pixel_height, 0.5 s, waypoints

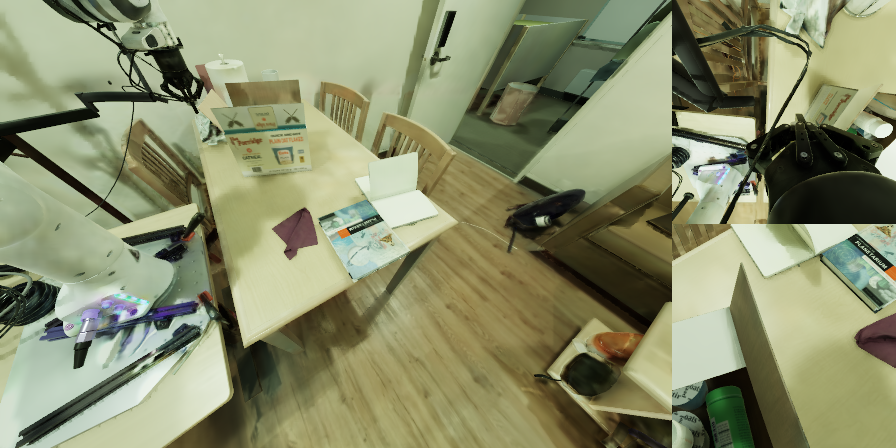R -504 279 744, -1 100 0, 82 1 58, 0. Camera 517, 1 78 62, 100 -1 0

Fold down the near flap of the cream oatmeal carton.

R213101261500500499501
